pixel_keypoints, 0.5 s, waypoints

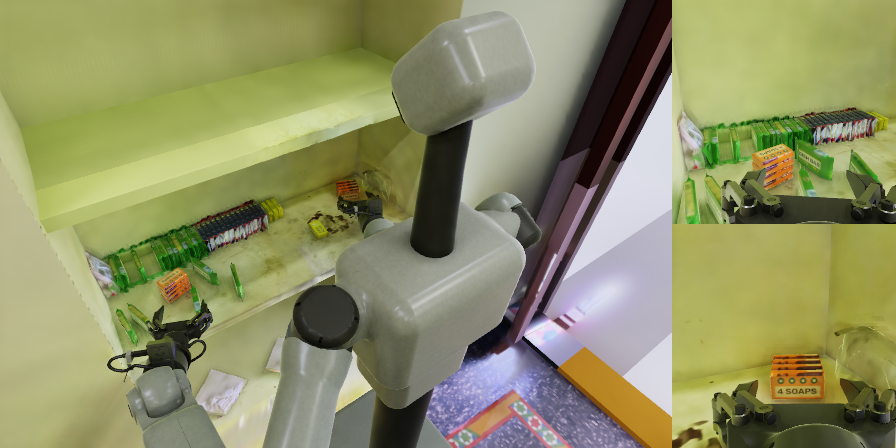R 56 -96 1428, -23 -43 87, 97 -15 18, 89. L -349 184 999, -20 -41 89, 98 -13 15, 89. Camera 926, 0 -75 -66

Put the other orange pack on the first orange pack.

R527480503501461503533455502 L341674496375617496323629496
